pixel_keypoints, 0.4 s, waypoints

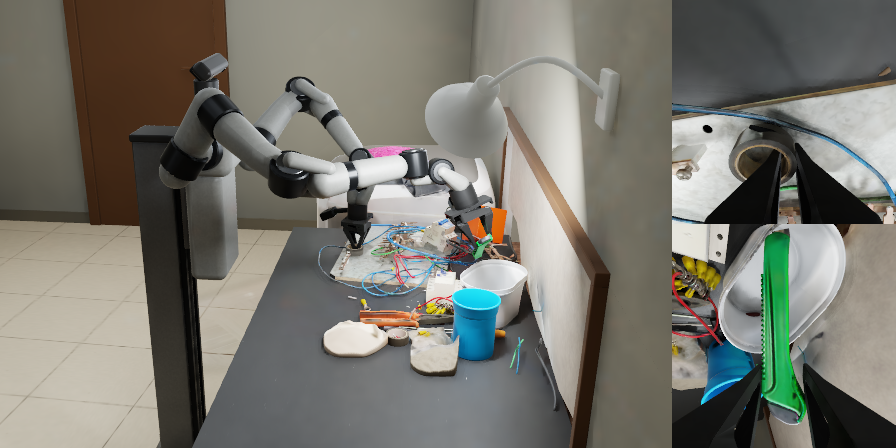R 333 38 1669, 40 90 17, 91 -41 2, 35. L 60 66 2120, -1 94 35, 36 -32 88, 12. Camera 803, 0 -94 -34

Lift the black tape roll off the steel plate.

R641448502660520500668514501 L521474500522531498520535502
